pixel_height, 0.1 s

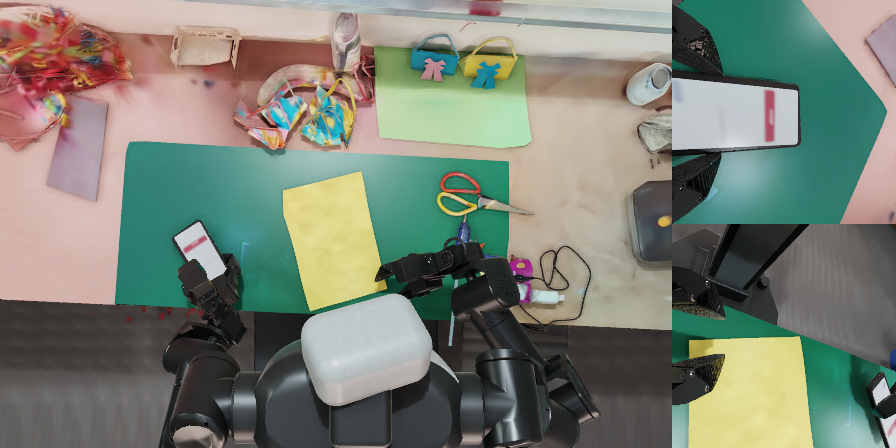R 104 1410 -63, -60 75 -28, -24 17 96, 37. L -306 1455 -7, -32 81 49, 84 0 54, 82. Camera 1486, 0 100 6, 100 0 0

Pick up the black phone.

R381289076500500500499 L214261031500509500459
